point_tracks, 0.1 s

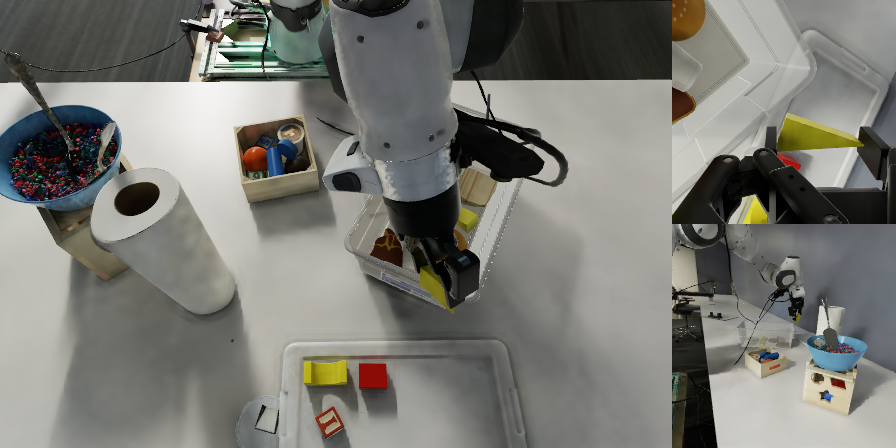R 125 71 527, 28 71 65, 41 52 -75, 63. Camera 670, -1 -48 -88
0: (423.9, 210.4, 0.450)
1: (419.3, 261.8, 0.559)
2: (459.5, 304.2, 0.496)

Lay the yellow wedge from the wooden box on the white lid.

0: (452.3, 253.7, 0.442)
1: (452.7, 307.9, 0.535)
2: (475.9, 332.9, 0.502)
